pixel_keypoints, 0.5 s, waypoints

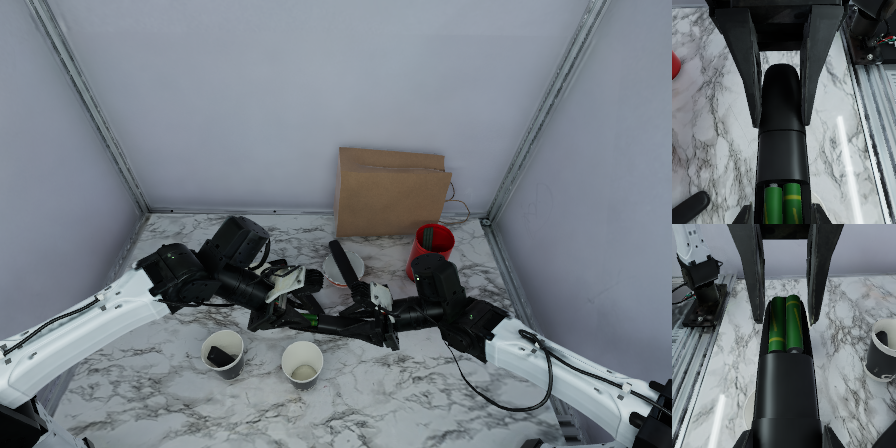R 19 185 653, -95 21 23, 1 -72 69, 33. L -57 163 632, 75 47 46, -2 72 -69, 30. Camera 853, 2 -68 -73

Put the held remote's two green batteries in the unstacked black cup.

R574633500511655518510641483 L411600506467655510469622503
